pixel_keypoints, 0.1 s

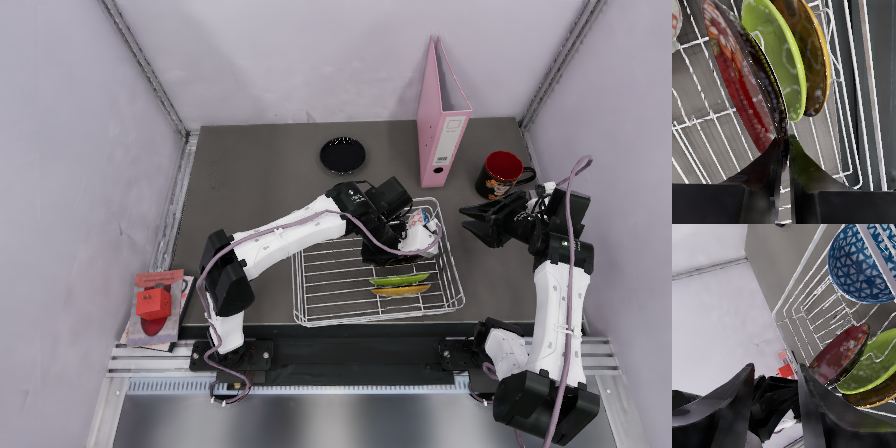R 288 -18 798, -48 -38 79, 31 76 56, 36. L 110 85 837, 50 54 67, -20 83 -52, 7. Camera 964, -3 -48 -88

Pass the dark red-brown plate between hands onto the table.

R680522500631470498633504502 L514509419548554421551540413
